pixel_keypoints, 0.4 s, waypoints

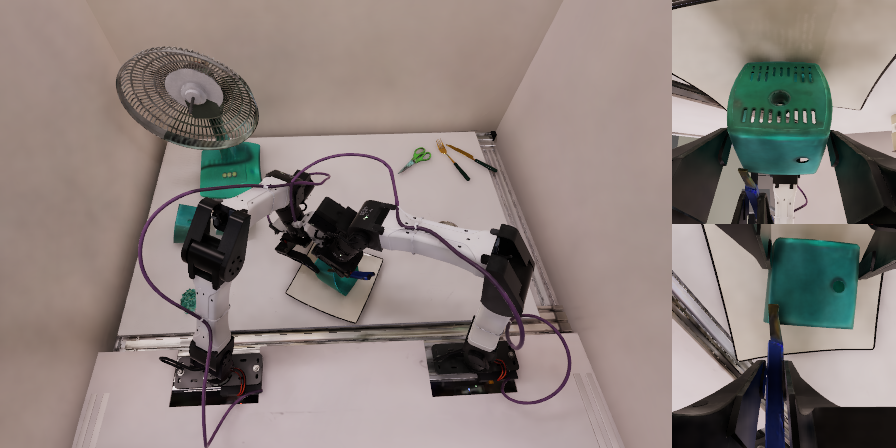R 12 108 903, -31 36 88, 48 -74 47, 13. L -33 86 995, 35 70 62, 57 -68 46, 77. Camera 964, 0 -55 -84

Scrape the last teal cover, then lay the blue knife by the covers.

R526543503507571506510561499 L469501500495533495479564505
